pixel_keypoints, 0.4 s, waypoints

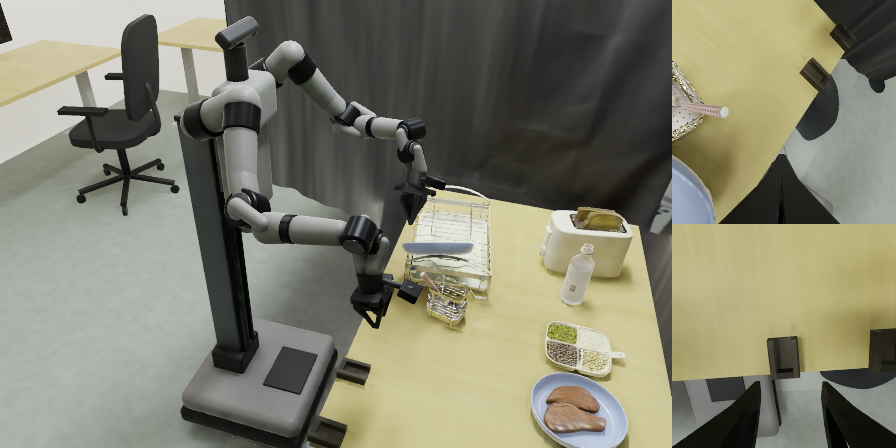R 95 212 1184, 19 85 49, -42 52 -74, 39. L 202 -9 1411, -14 97 -19, -87 -21 -44, 0. Base. Camera 1076, 0 -83 -56

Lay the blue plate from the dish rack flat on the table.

R533576500547627502537655498 L573425514566487512583490526 B500500500
